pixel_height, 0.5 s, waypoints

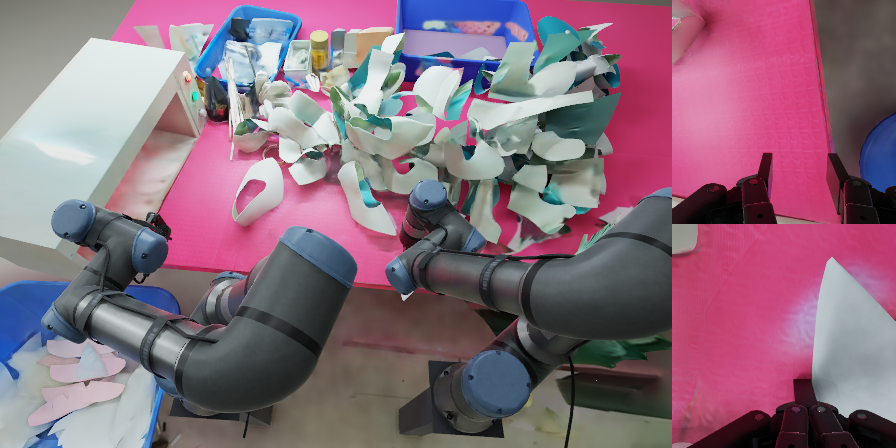R 209 999 488, 0 100 -1, 1 -1 -100, 0. L -433 883 461, 11 94 32, -26 34 -91, 40. Camera 1012, 1 86 51, 100 -1 0

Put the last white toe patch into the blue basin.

R407256036500494500540 L214212185529557477501
